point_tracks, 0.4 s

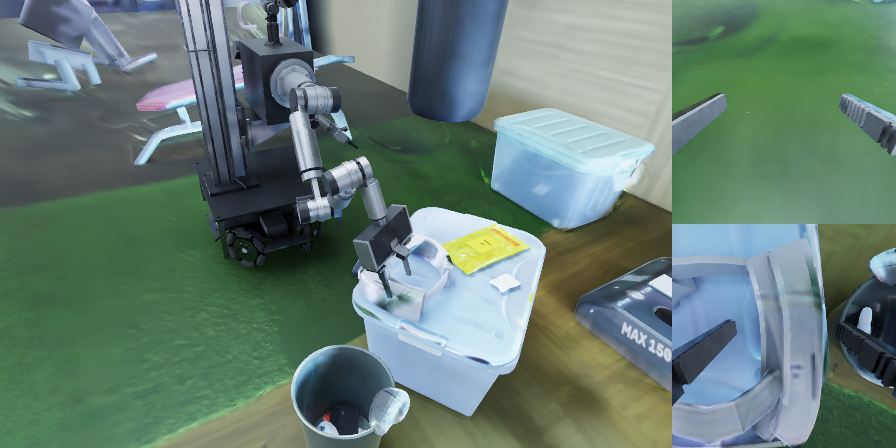R 154 142 993, 31 84 44, -62 53 -58, 81. L 88 -440 2213, 68 36 63, 40 54 -74, 92. Base. Camera 1104, 0 -83 -56
0: (386.2, 241.5, 0.940)
1: (409.2, 269.6, 1.022)
2: (387.5, 294.8, 0.963)
10: (337.2, 132.5, 2.137)
11: (356.6, 147.7, 2.172)
12: (347.8, 139.7, 2.255)
base: (0.000, 0.000, 0.000)

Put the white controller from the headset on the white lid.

0: (414.1, 215.7, 0.950)
1: (433.3, 245.4, 1.035)
2: (416.1, 269.4, 0.970)
